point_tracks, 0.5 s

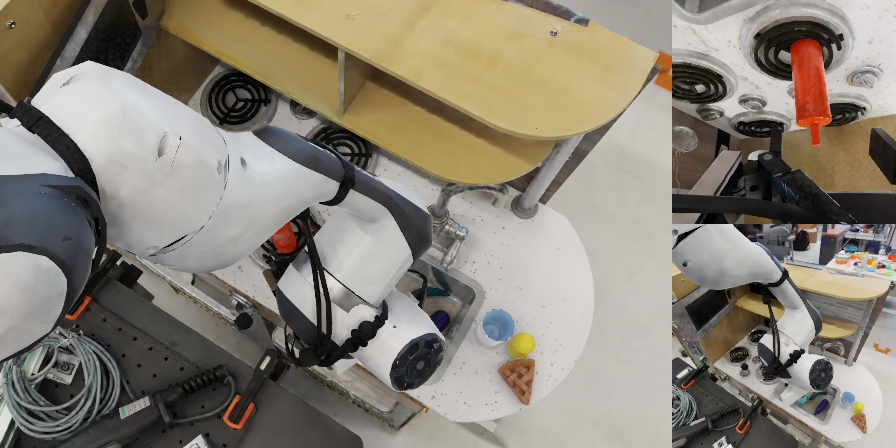R -56 29 987, -40 -31 86, -82 53 -20, 66. Camera 1078, 0 -35 -94
0: (330.3, 276.4, 0.883)
1: (321.8, 228.5, 0.995)
2: (270.7, 261.3, 0.978)

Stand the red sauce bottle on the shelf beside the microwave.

0: (340.8, 289.0, 0.914)
1: (328.4, 239.4, 1.023)
2: (280.0, 272.7, 1.006)
